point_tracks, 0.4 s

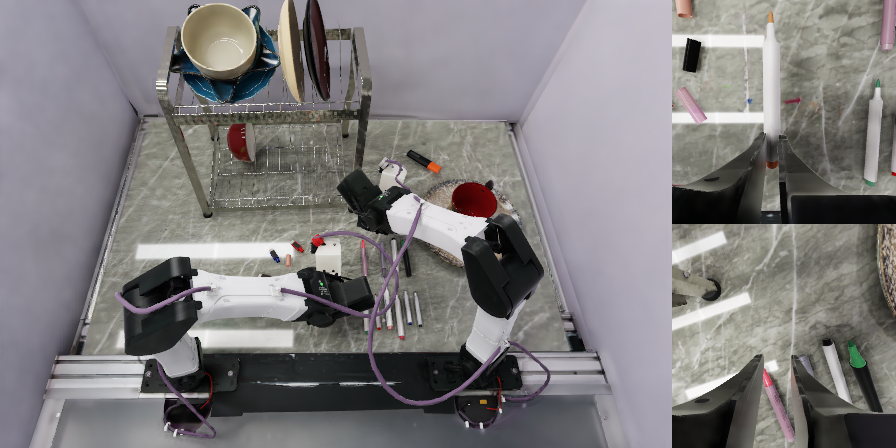R 101 -13 1020, 20 -18 96, 95 28 -15, 25. L -31 162 932, -4 -16 99, 100 0 4, 12. Camera 956, 2 -50 -87
0: (371.3, 227.7, 0.904)
1: (368.5, 216.1, 1.023)
2: (386.1, 221.1, 1.017)
10: (322.3, 316.6, 0.814)
11: (329.1, 296.5, 0.933)
12: (314.8, 296.5, 0.932)

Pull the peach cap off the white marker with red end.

0: (396.5, 210.7, 0.919)
1: (394.3, 200.7, 1.037)
2: (411.1, 206.9, 1.029)
10: (356.3, 300.2, 0.833)
11: (356.6, 281.8, 0.952)
12: (347.9, 281.8, 0.951)
